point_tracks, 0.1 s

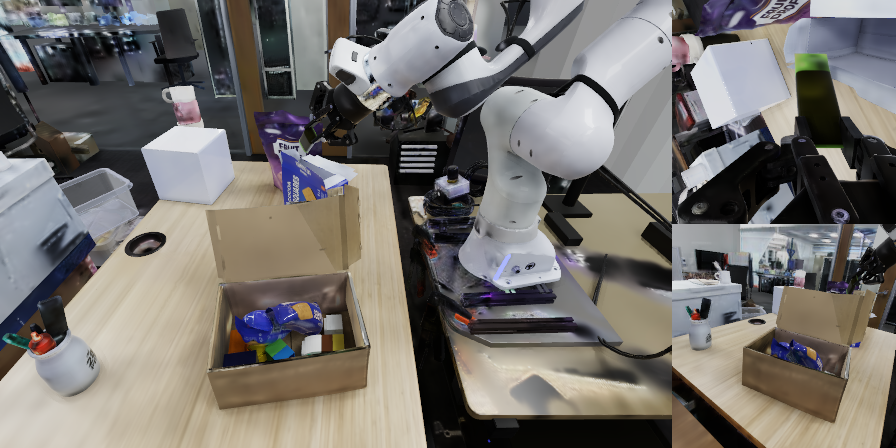R -45 -194 708, -60 25 76, 47 88 8, 27. Camera 537, 0 -80 -60
0: (350.4, 102.6, 0.616)
1: (309.4, 122.3, 0.706)
2: (319.8, 142.4, 0.710)

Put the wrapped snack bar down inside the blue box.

0: (347.2, 99.1, 0.624)
1: (308.0, 117.5, 0.716)
2: (317.9, 137.3, 0.720)
